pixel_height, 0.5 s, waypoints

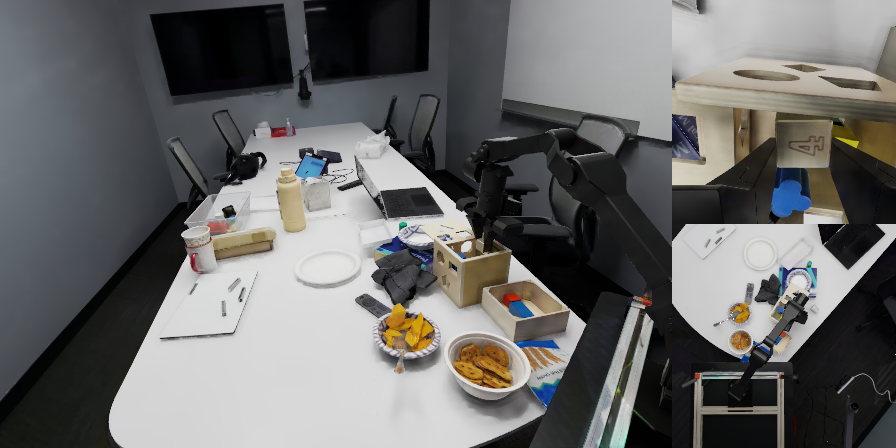R 348 457 827, -6 100 4, 32 6 -95, 26. Camera 602, -4 41 91, 100 10 0

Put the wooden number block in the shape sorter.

R482249118497501501494
